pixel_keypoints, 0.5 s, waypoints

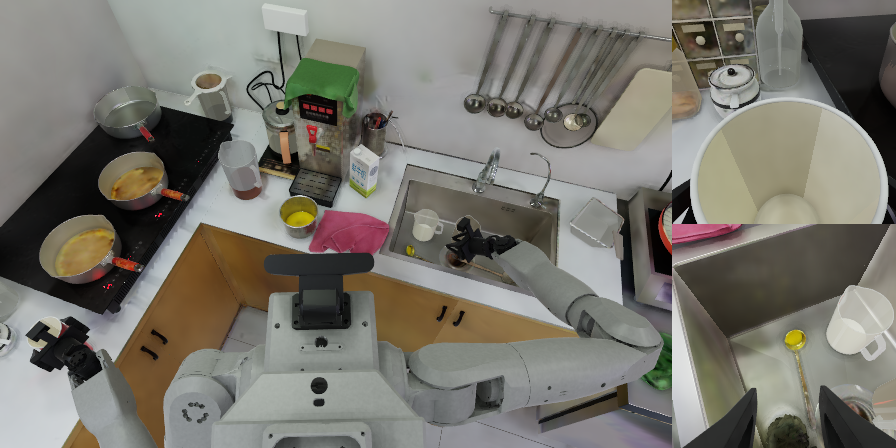R 403 65 1414, -56 -7 82, 67 -62 41, 37. L -784 310 1122, -82 -19 54, 48 -74 48, 90. Camera 1492, -1 -55 -83

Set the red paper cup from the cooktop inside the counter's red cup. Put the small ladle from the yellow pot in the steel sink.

R645534500610538498621519502 L251707475247653478213711474
